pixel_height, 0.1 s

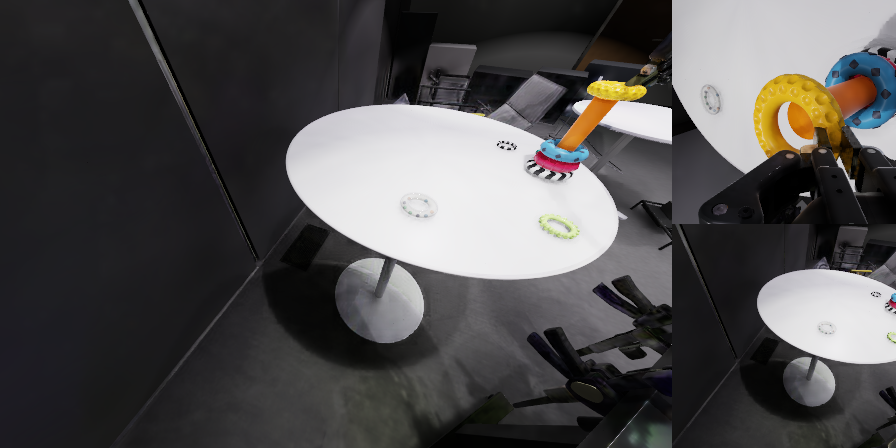R 642 113 523, -61 79 -8, 78 62 8, 14. Camera 328, 1 73 69, 100 -1 0

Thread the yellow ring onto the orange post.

R618102182502499499486
